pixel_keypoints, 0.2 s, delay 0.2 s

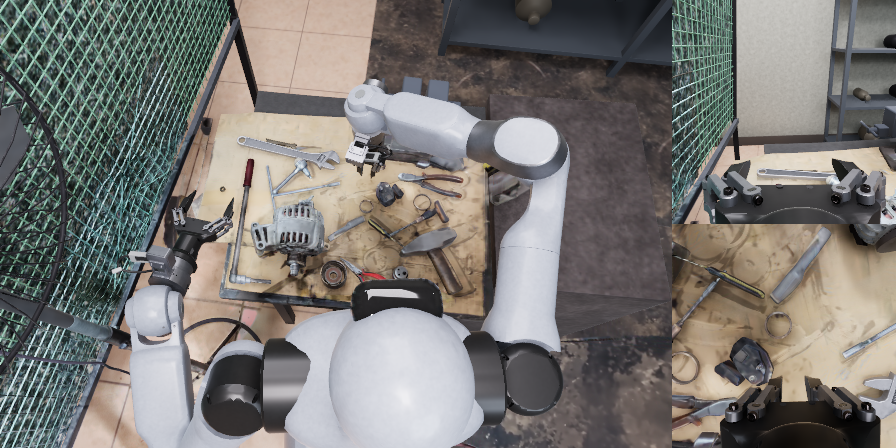R 83 -132 1223, 4 37 93, -95 -28 15, 26. L -275 -64 1027, 22 -77 59, 97 19 -12, 90. Camera 1161, -1 -38 -93

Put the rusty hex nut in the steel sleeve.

R550362526555405521538391525
